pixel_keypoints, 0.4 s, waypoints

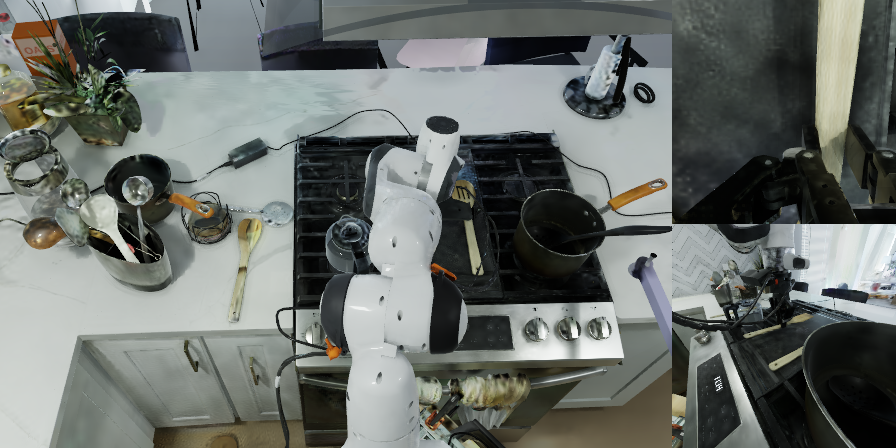R 212 2 1406, 0 60 80, -100 -1 0, 19. Camera 1206, 0 -59 -81

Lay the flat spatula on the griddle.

R590462513587506513580506512
